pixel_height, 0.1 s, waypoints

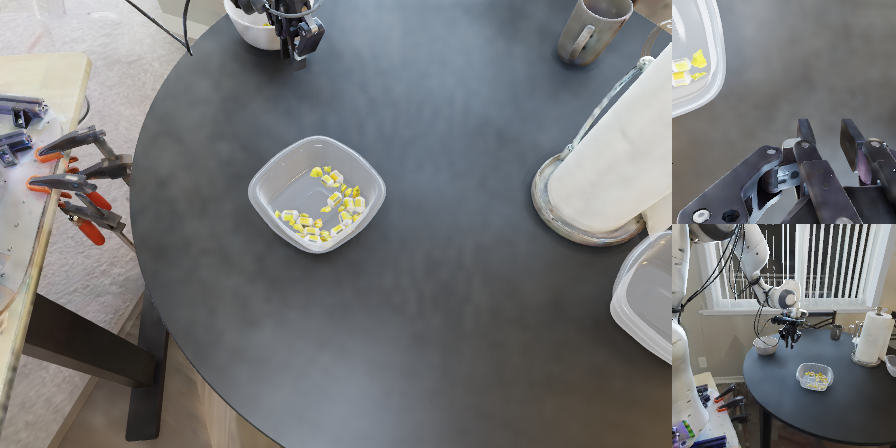R -61 460 518, -2 100 -4, -55 2 83, 26. Camera 587, 1 89 46, 100 -1 0

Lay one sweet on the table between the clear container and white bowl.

R299076127504499497499
